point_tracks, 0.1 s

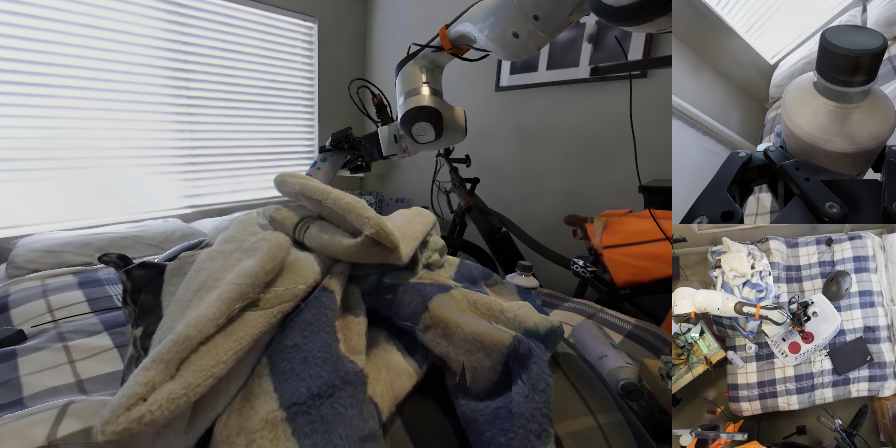R -21 -171 940, -89 16 43, 45 53 72, 65. Camera 479, 1 -97 -24
0: (370.3, 147.6, 0.888)
1: (320.2, 147.9, 0.909)
2: (335.2, 169.5, 0.971)

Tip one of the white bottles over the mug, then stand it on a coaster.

0: (380.5, 147.2, 0.821)
1: (330.5, 142.8, 0.856)
2: (334.0, 161.0, 0.875)
